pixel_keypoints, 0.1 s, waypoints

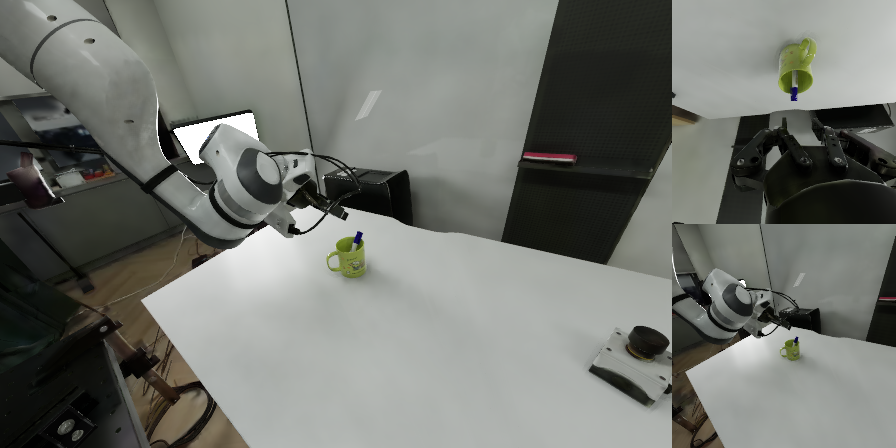R 5 -30 652, 65 34 69, -61 -32 73, 49. Camera 508, -14 -86 -49

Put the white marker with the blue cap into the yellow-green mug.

done
